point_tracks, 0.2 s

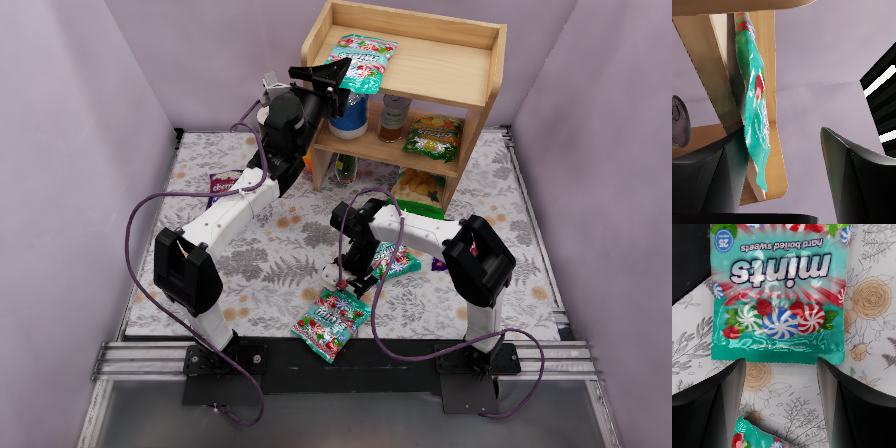R 30 165 932, -36 85 39, -81 -49 32, 57. L 17 -306 751, 34 -89 29, -11 -34 -93, 57. Camera 951, -2 -51 -86
0: (366.7, 250.6, 0.885)
1: (360.7, 298.1, 0.920)
2: (335.6, 281.3, 0.944)
10: (323.3, 121.2, 0.716)
11: (342.5, 58.7, 0.715)
12: (345.7, 86.1, 0.787)

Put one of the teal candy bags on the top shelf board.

0: (366.7, 250.5, 0.885)
1: (360.7, 298.0, 0.920)
2: (335.8, 281.3, 0.944)
10: (322.8, 130.0, 0.729)
11: (342.4, 69.8, 0.734)
12: (344.1, 98.6, 0.808)
